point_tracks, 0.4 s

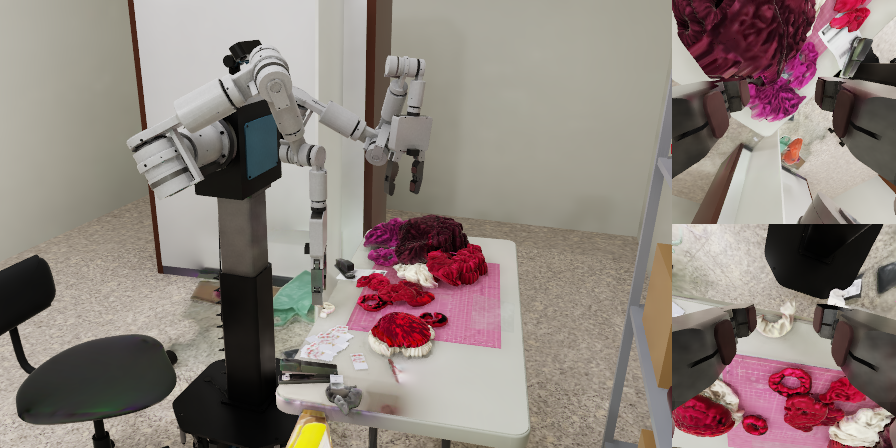R -53 222 1901, 0 94 34, 10 -34 93, 93. L 245 -122 2237, -10 94 32, -88 7 -47, 102. Camera 900, 0 -94 -34
0: (319.0, 259.4, 1.859)
1: (317.0, 302.5, 1.848)
2: (321.6, 286.4, 1.953)
10: (406.3, 159.7, 2.198)
11: (388.1, 191.9, 2.208)
12: (415.2, 190.6, 2.265)

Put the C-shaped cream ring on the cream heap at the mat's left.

0: (318.9, 258.2, 1.863)
1: (315.7, 301.8, 1.848)
2: (322.9, 284.9, 1.960)
10: (406.4, 159.8, 2.198)
11: (388.1, 191.9, 2.208)
12: (415.2, 190.6, 2.266)
